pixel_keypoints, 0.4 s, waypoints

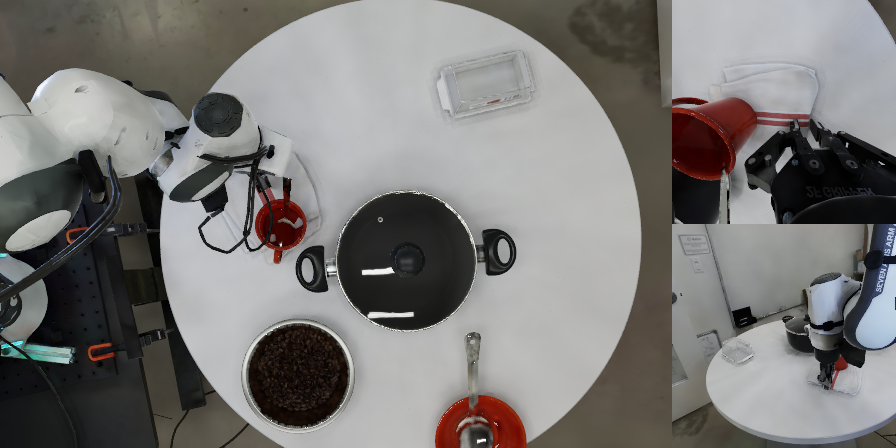R -149 -104 1376, 5 16 99, -46 -87 16, 23. Camera 1386, 1 -7 -100

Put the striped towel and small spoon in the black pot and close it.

R409397505422427506418413504
